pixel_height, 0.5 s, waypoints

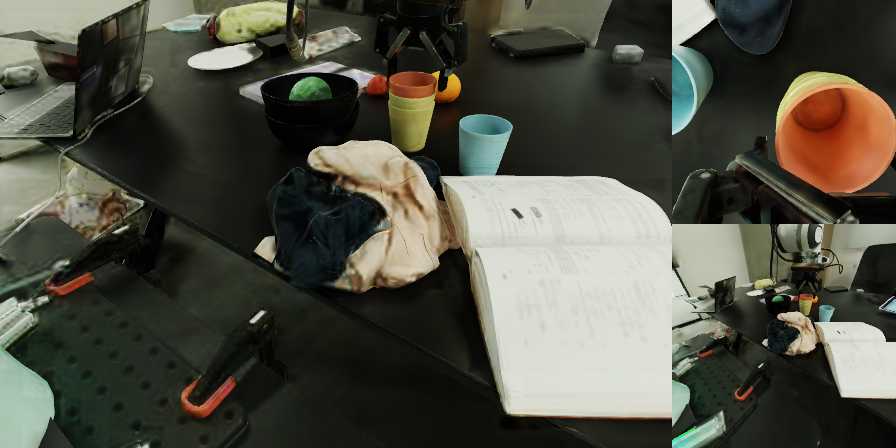R 127 267 757, 0 100 1, -83 0 57, 84. Camera 375, -1 59 81, 100 3 0

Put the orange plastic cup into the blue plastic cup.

R414087109499500500500
